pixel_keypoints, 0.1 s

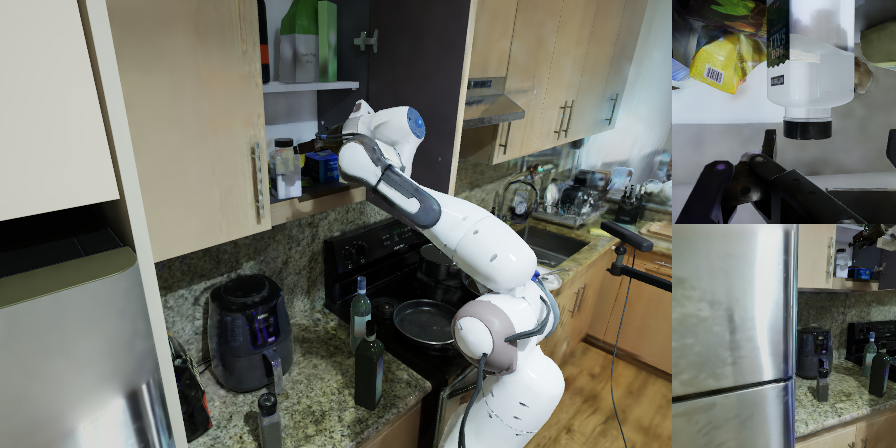R -80 -204 1060, -72 3 69, -66 29 -70, 81. Camera 1019, 0 -93 -38

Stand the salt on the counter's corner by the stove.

R502373506481381503457390508
